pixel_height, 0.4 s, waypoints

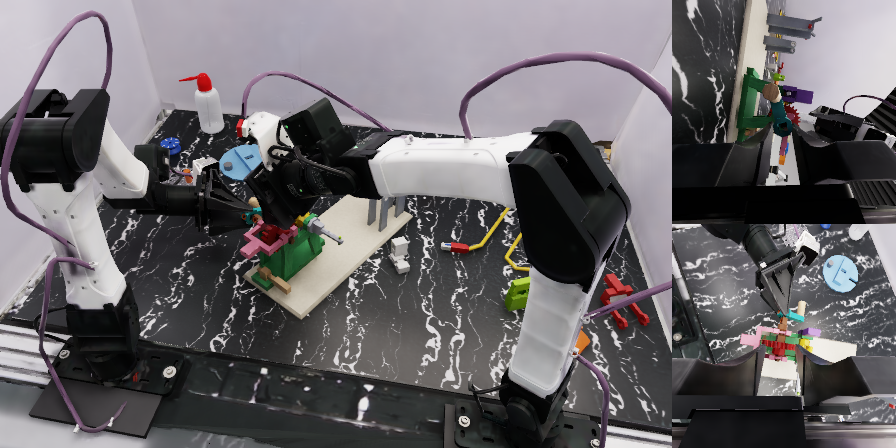R -98 545 618, -66 57 49, 51 -13 85, 49. L -164 617 675, 98 15 13, 13 -98 12, 30. Camera 716, 0 69 72, 100 0 0

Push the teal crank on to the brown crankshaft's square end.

R276204171500500500501 L249214101501503500470
